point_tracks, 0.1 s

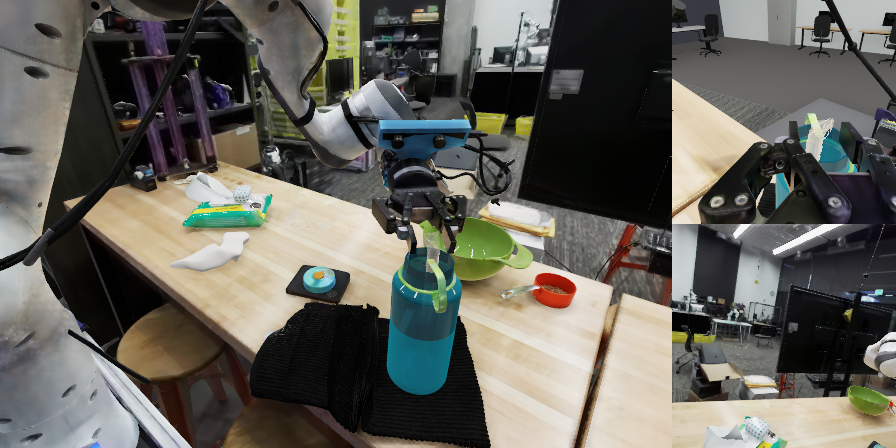R 124 25 461, 2 62 -79, -100 3 0, 45. Camera 478, -2 -89 -46
0: (413.7, 192.6, 0.556)
1: (456.3, 242.5, 0.461)
2: (406.2, 243.9, 0.461)

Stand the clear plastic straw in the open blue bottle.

0: (412.2, 192.0, 0.553)
1: (454.7, 242.2, 0.459)
2: (404.9, 243.6, 0.459)
